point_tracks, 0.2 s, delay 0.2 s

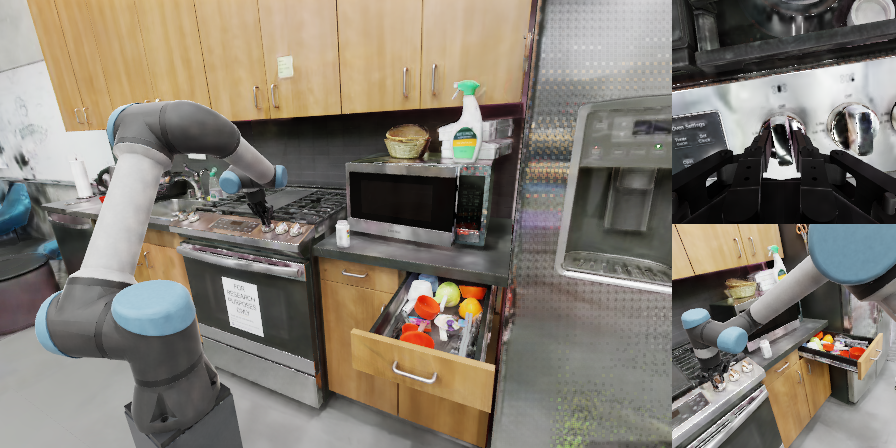R -290 -13 1341, 19 82 54, 81 18 -56, 21. Camera 483, -6 -95 -31
0: (256.1, 195.5, 1.277)
1: (262.2, 219.9, 1.353)
2: (269.1, 221.6, 1.330)

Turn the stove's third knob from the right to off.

0: (255.9, 195.1, 1.275)
1: (262.3, 219.3, 1.352)
2: (268.8, 221.3, 1.328)
